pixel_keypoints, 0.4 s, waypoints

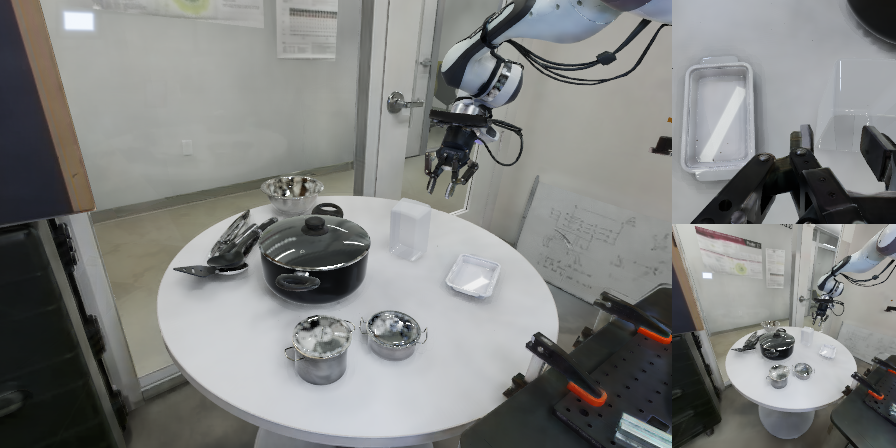R 256 -80 942, -37 93 -7, -81 -29 51, 37. Camera 518, 3 -89 -45

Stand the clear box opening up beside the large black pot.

R616414547612480535588471539
